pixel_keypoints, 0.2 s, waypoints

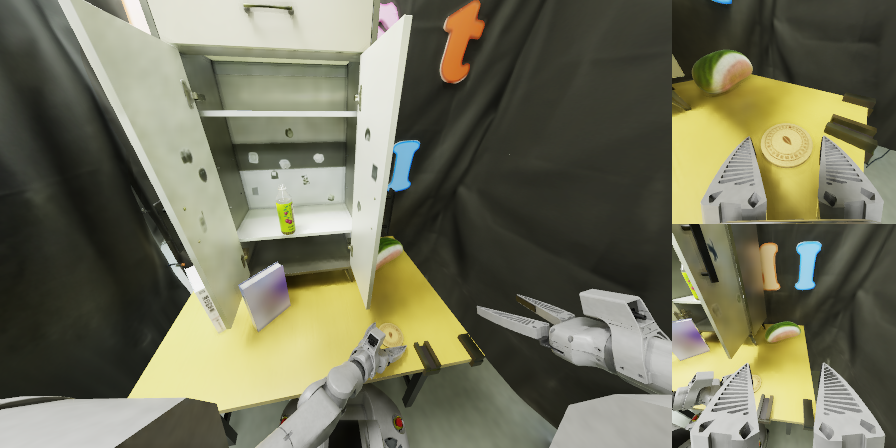R 424 207 481, -22 0 98, 97 -14 22, 119. L 204 436 730, 60 7 80, 74 33 -59, 119. Base. Camera 765, 0 -86 -51

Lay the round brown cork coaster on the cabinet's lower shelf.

R730660504644629505684612501 L539689502569687502537650502 B500500500
